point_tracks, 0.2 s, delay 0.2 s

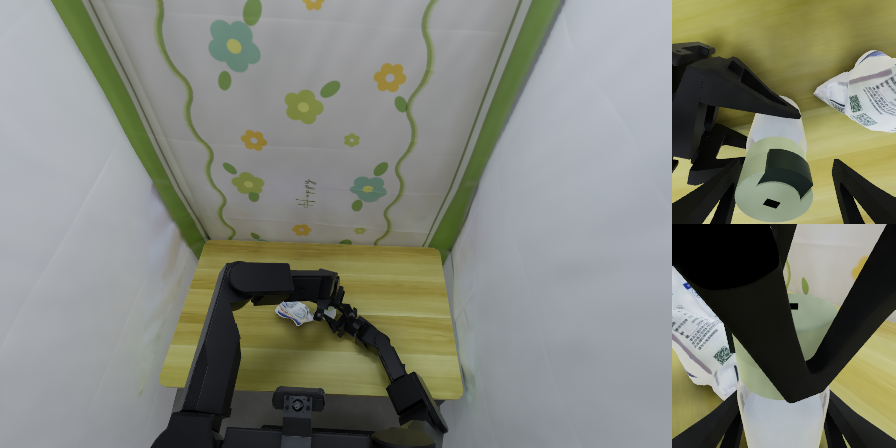R -26 310 1254, -79 -44 44, 61 -61 50, 52. L -34 276 1211, -3 61 79, -96 -23 14, 65. Camera 1219, 1 -62 -78
0: (355.9, 328.6, 1.202)
1: (322.6, 317.2, 1.236)
2: (335.0, 302.5, 1.272)
10: (326.6, 287.0, 1.116)
11: (314.7, 300.0, 1.217)
12: (338.2, 306.3, 1.205)

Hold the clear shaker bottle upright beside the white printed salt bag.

0: (355.9, 328.6, 1.202)
1: (326.1, 313.0, 1.246)
2: (331.6, 306.5, 1.262)
10: (328.0, 287.2, 1.119)
11: (315.6, 305.7, 1.208)
12: (340.2, 301.8, 1.219)
